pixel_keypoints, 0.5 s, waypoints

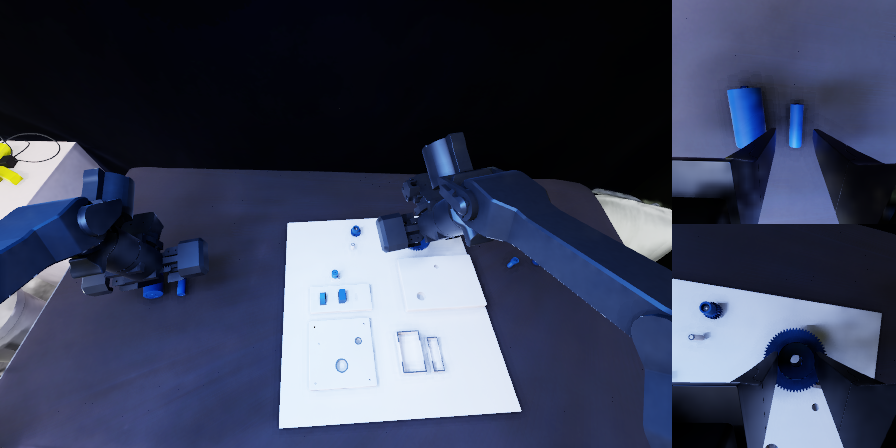R 160 15 560, -8 17 98, 98 -19 11, 29. L -313 100 538, -3 40 92, 98 -18 11, 33. Camera 548, -1 -55 -84

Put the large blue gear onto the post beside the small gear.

R533500515512522509520516508 L296551500348574499323583501
